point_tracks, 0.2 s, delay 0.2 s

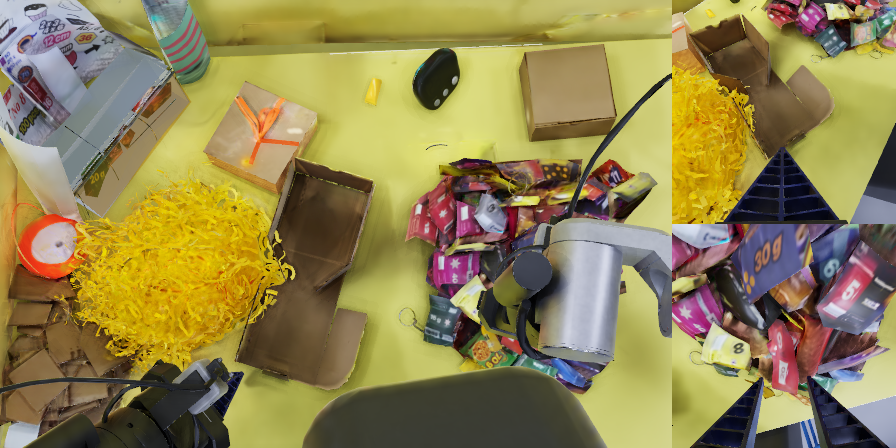R 222 133 1039, 1 20 98, 96 28 -6, 46. L -117 182 1007, 57 -33 75, 64 75 -16, 0. Camera 1122, 0 -20 -98
0: (540.2, 324.3, 0.921)
1: (491.8, 324.8, 1.041)
2: (544.1, 340.1, 1.037)
10: (164.2, 429.4, 0.917)
11: (242.4, 383.8, 1.006)
12: (231.8, 370.7, 1.009)

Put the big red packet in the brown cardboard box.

0: (537.6, 325.9, 0.932)
1: (490.0, 326.6, 1.052)
2: (541.3, 341.5, 1.048)
10: (164.4, 429.5, 0.917)
11: (242.5, 383.9, 1.006)
12: (232.0, 370.8, 1.009)
